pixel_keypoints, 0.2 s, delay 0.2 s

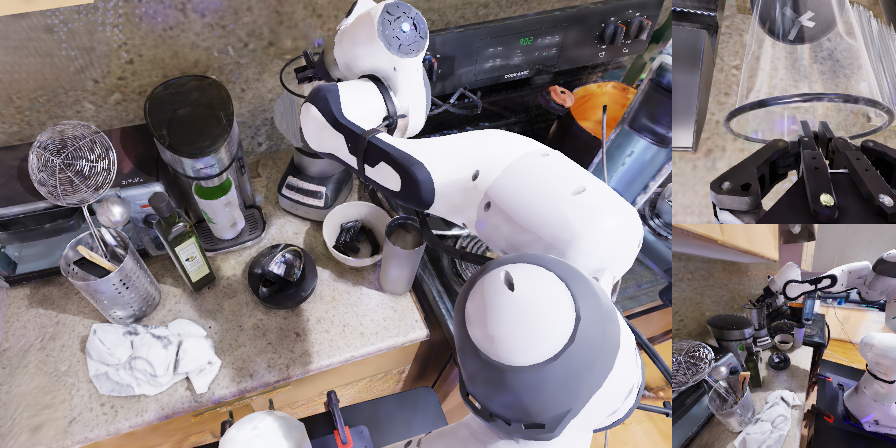R -39 -291 839, -35 -16 92, -89 35 -28, 14. Camera 832, 0 -60 -80

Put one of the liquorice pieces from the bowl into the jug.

R501261523486280520476283525
